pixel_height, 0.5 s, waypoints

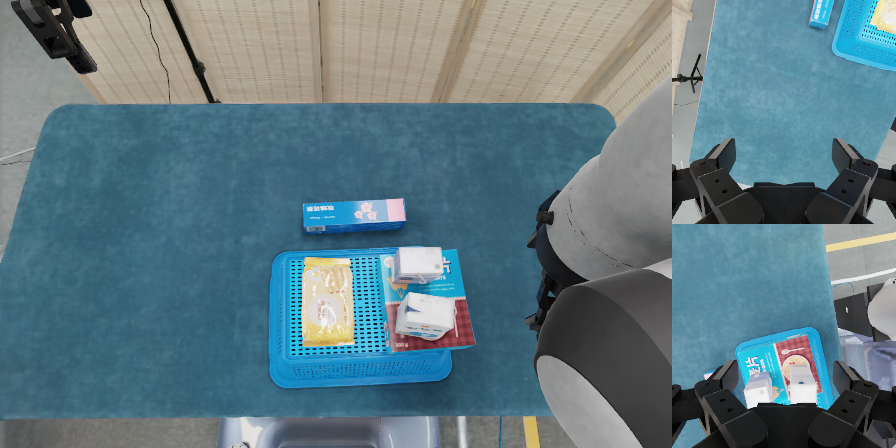R 227 449 113, 11 99 0, -19 2 -98, 85. L -298 359 386, 0 100 0, 28 0 -96, 85. Camera 830, 0 92 38, 100 0 0

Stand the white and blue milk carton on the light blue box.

R561287388498496501501 L084038470500500500501
